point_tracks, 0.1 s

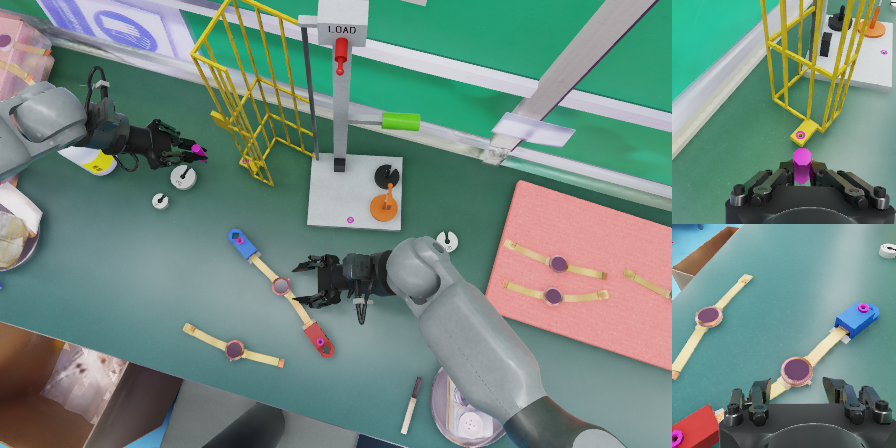R -81 123 955, -69 19 69, -3 -97 24, 55. L -271 -142 958, 63 6 77, 20 95 -23, 17. Camera 997, 0 -24 -97
0: (337.3, 278.1, 0.872)
1: (296.3, 303.6, 0.946)
2: (295.9, 266.3, 0.964)
10: (147.2, 142.5, 0.865)
11: (203.9, 162.3, 0.953)
12: (201.5, 145.7, 0.962)

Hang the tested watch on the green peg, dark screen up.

0: (330.5, 277.1, 0.882)
1: (291.0, 303.5, 0.956)
2: (289.7, 266.3, 0.973)
10: (147.2, 142.6, 0.865)
11: (203.3, 158.5, 0.955)
12: (202.0, 149.5, 0.960)
